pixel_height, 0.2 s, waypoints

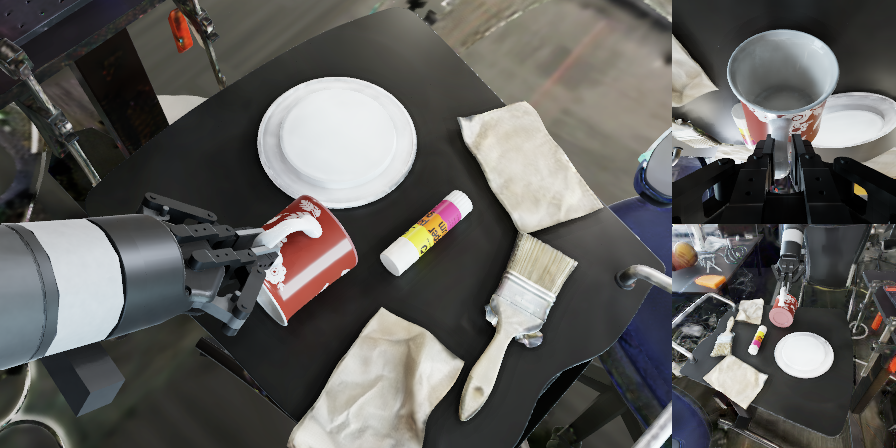R -69 413 185, 52 72 46, -66 0 75, 12. Camera 541, 0 89 45, 100 0 0

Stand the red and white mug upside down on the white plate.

R256246127490500512516
